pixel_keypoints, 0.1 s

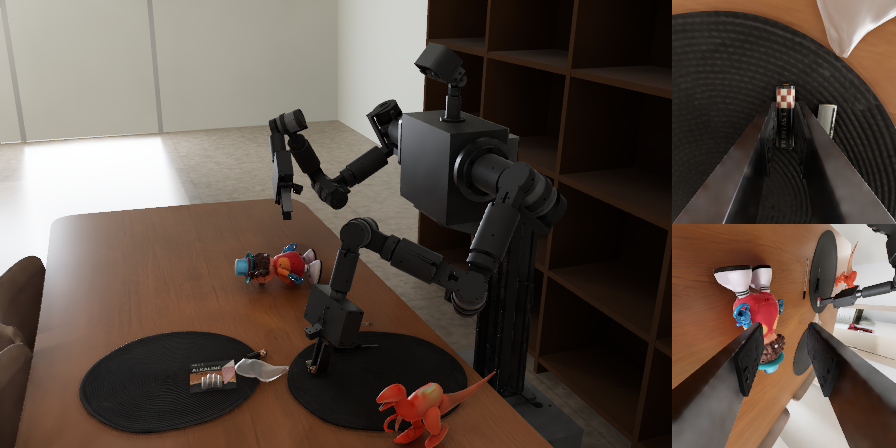R -139 -35 2003, 16 86 -48, 14 -50 -86, 34. L -36 308 1544, -25 95 20, -49 -30 82, 13. Camera 845, 0 -94 -34

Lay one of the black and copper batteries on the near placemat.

R447430500451488498452475502 L497637502481708500486716503
